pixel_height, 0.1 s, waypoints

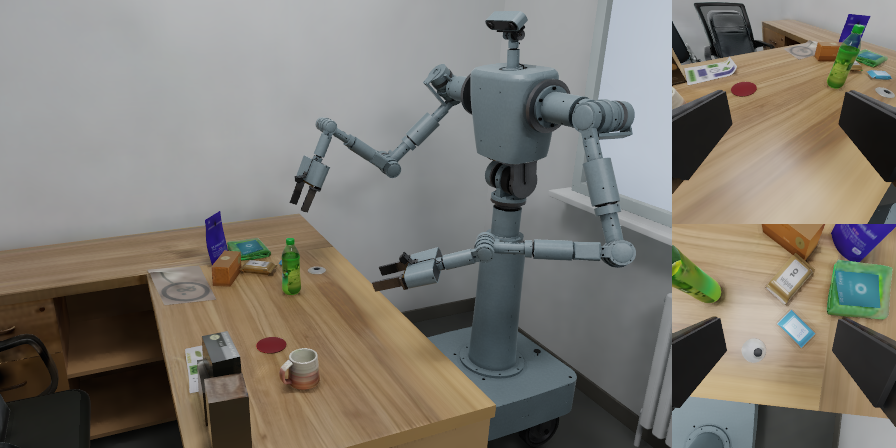R -135 686 2091, -37 91 -19, -48 -1 88, 88. L 131 738 1562, -89 37 27, 27 -6 96, 88. Base. Camera 934, 0 34 94, 100 0 0

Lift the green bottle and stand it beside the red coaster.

R300204248500500500500 L381278197500500500500 B514499504
